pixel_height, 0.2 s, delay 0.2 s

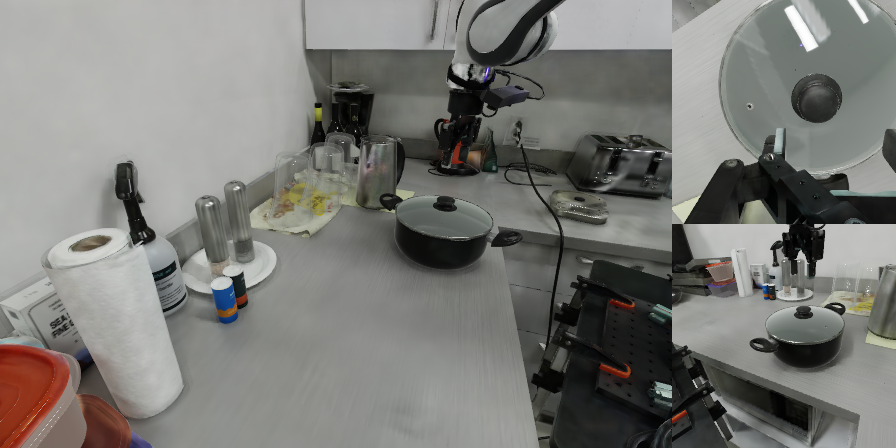R 286 241 760, 0 100 1, -75 1 -66, 70. Camera 492, 0 48 88, 100 -1 0

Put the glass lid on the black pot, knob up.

done
